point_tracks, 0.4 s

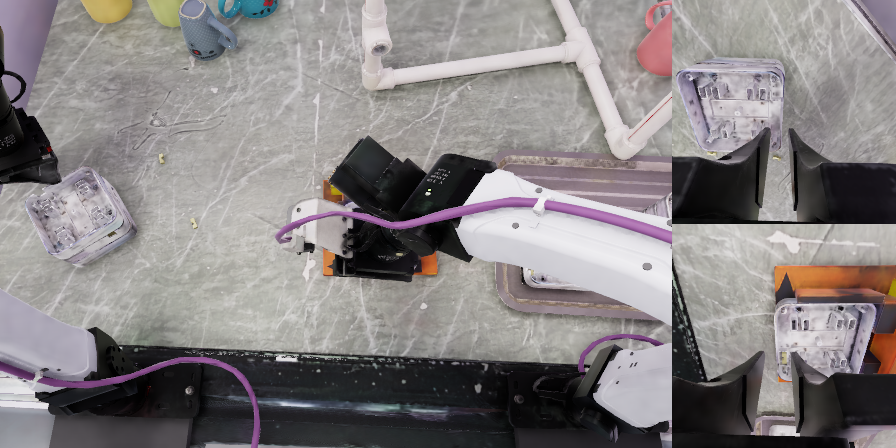R 57 51 659, -34 32 89, 0 -94 34, 30. L -404 -71 672, -27 50 82, -59 -76 27, 21. Camera 706, -2 -34 -94
0: (421.5, 235.5, 0.552)
1: (378.6, 279.7, 0.650)
2: (377.4, 244.0, 0.667)
10: (22.1, 113.1, 0.573)
11: (38.6, 162.2, 0.677)
12: (51.0, 183.7, 0.666)

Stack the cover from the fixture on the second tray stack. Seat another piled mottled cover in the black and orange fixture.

0: (421.4, 235.7, 0.552)
1: (378.5, 279.8, 0.650)
2: (377.5, 244.1, 0.667)
10: (20.4, 112.9, 0.574)
11: (35.8, 163.6, 0.676)
12: (48.0, 184.7, 0.665)
